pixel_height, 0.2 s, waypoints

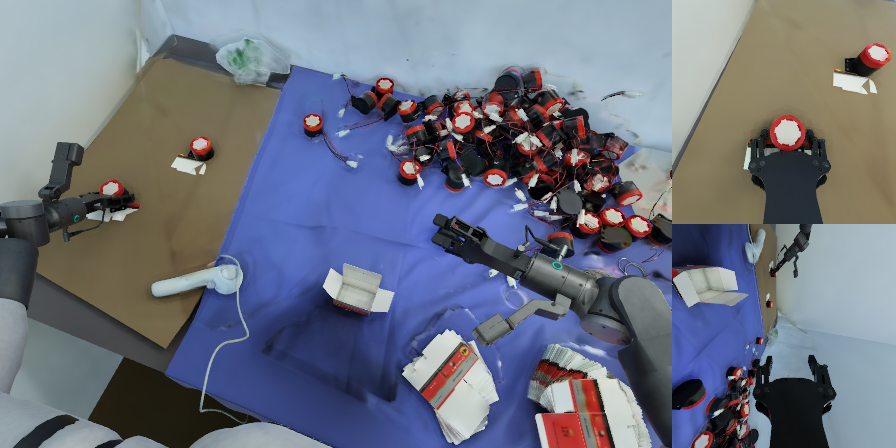R 172 554 292, -82 14 55, -19 -98 -4, 66. L -543 783 510, 6 72 70, 100 0 -8, 71. Camera 807, 0 88 48, 100 0 0

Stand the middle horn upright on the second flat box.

R440231252500500500501 L115194030501500500501
